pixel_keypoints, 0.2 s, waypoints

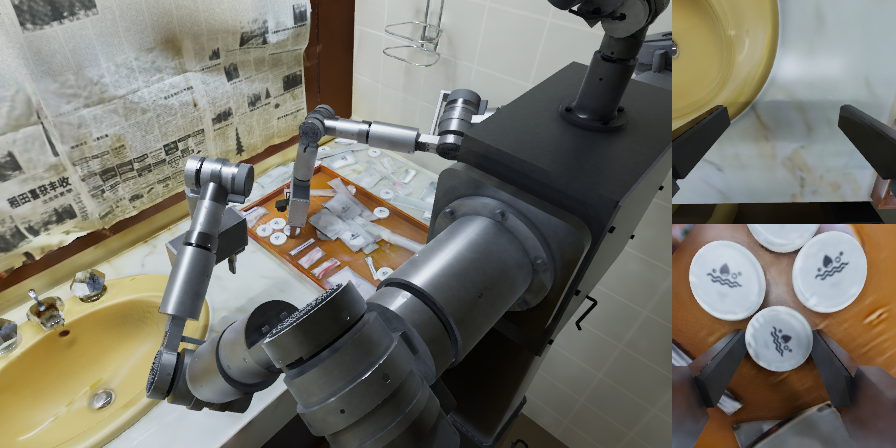R -116 10 1250, -20 74 64, -3 -66 75, 43. L -255 117 990, -8 68 73, 70 -48 52, 77. Camera 864, 0 -74 -67

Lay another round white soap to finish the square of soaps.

R462456496455519499455498494 L374528500398565499362600502
